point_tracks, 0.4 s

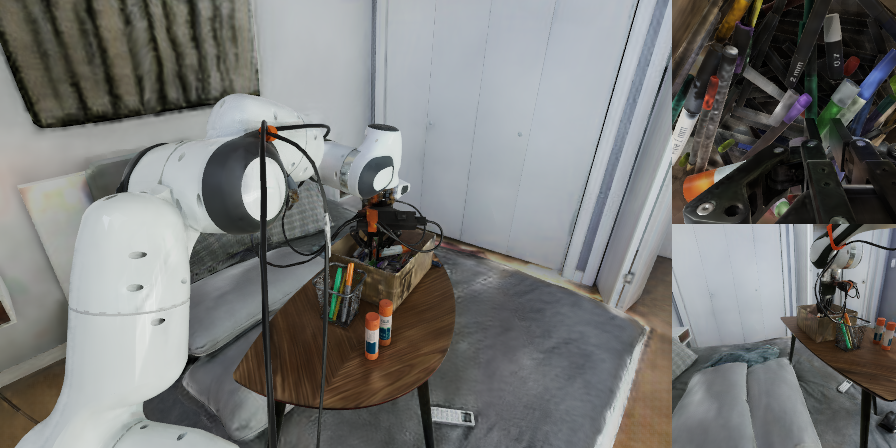R 99 82 984, -1 84 54, -100 0 -1, 15. Camera 603, -2 -88 -47
0: (376.5, 216.4, 0.919)
1: (380.1, 255.2, 0.984)
2: (366.9, 255.2, 0.984)

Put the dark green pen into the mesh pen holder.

0: (377.9, 218.8, 0.924)
1: (381.7, 256.7, 0.991)
2: (368.3, 256.9, 0.990)
